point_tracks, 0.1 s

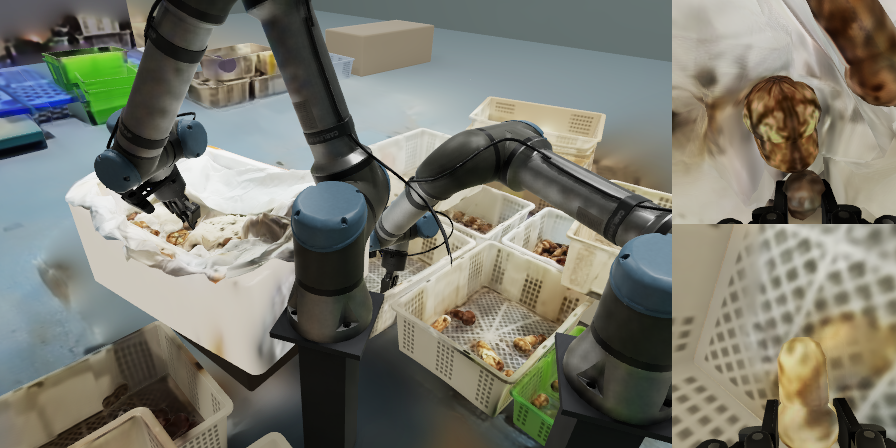R 154 249 1418, -17 98 8, 33 -2 94, 38. L -359 0 1135, 18 67 72, -81 -32 50, 22. Camera 979, 0 -86 -52
0: (392.8, 266.9, 1.408)
1: (383.5, 306.4, 1.391)
2: (387.7, 302.9, 1.445)
10: (170.0, 188.8, 1.049)
11: (185.9, 221.2, 1.146)
12: (196.9, 226.6, 1.125)

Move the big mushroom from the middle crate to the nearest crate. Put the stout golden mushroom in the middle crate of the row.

0: (393.1, 265.6, 1.408)
1: (383.7, 305.1, 1.390)
2: (387.9, 301.7, 1.444)
10: (169.5, 187.5, 1.047)
11: (185.5, 220.1, 1.144)
12: (196.5, 225.5, 1.123)
